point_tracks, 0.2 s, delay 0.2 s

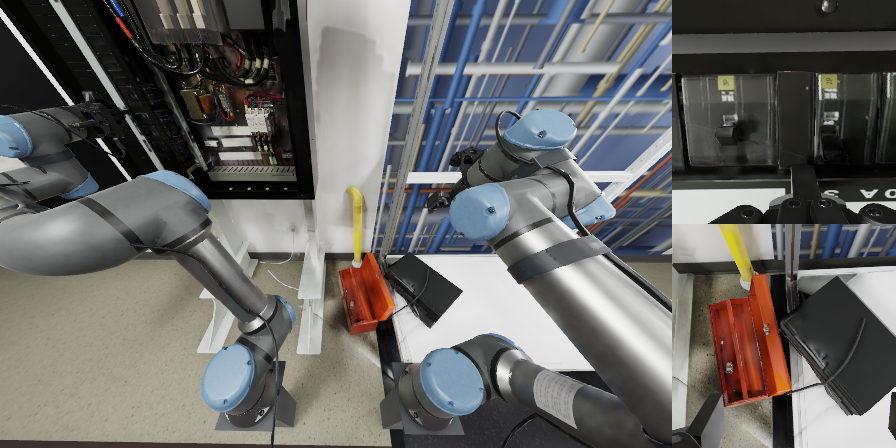R 336 -37 586, 2 37 93, 100 2 -3, 87. L -707 -378 635, 1 -65 76, 0 76 65, 0. Camera 1362, 0 -76 -64
0: (468.7, 191.8, 0.475)
1: (426.7, 211.7, 0.588)
2: (461.7, 212.4, 0.585)
10: (89.6, 119.5, 0.543)
11: (127.7, 114.9, 0.641)
12: (123.4, 108.1, 0.628)

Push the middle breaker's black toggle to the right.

10: (98.9, 125.4, 0.554)
11: (135.1, 120.0, 0.652)
12: (131.0, 113.4, 0.639)
